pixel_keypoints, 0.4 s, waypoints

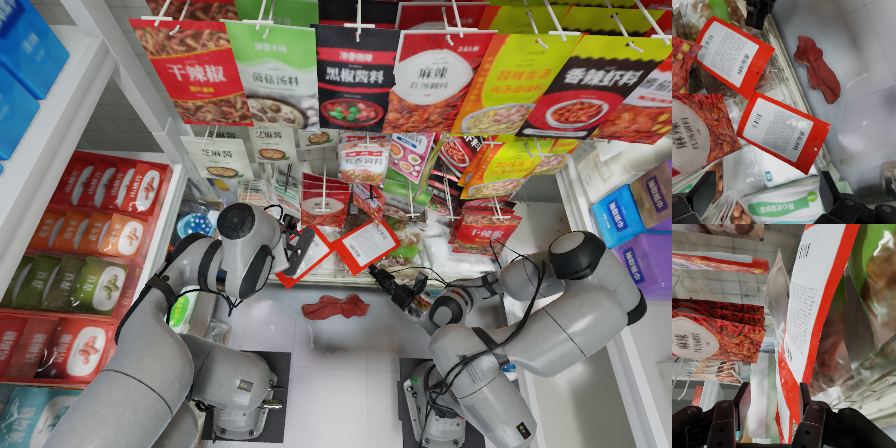R 127 161 1196, -70 -57 44, 14 49 86, 46. L -133 61 939, 13 19 97, -44 89 -12, 90. Camera 1277, 1 -45 -89

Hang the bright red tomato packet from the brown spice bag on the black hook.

R563606508537568512537577504 L439523500443560500461506500
